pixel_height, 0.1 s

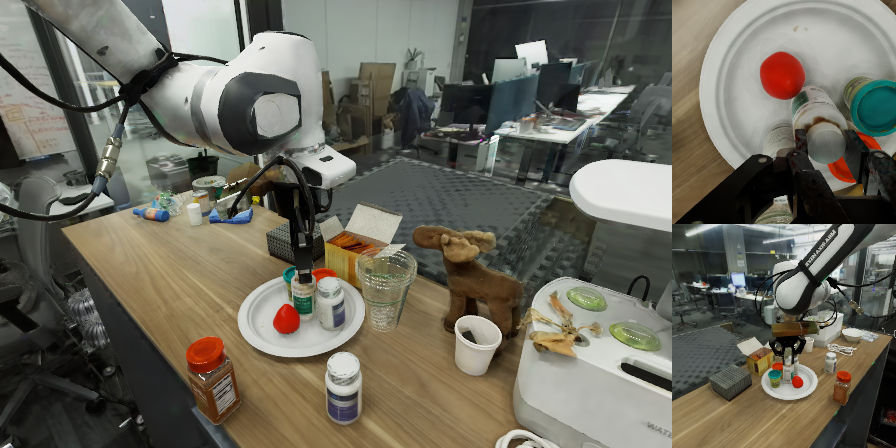R -59 326 478, 1 100 0, -13 0 99, 27. Camera 423, -1 45 89, 100 2 0

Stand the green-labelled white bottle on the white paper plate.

R304271097500500500478
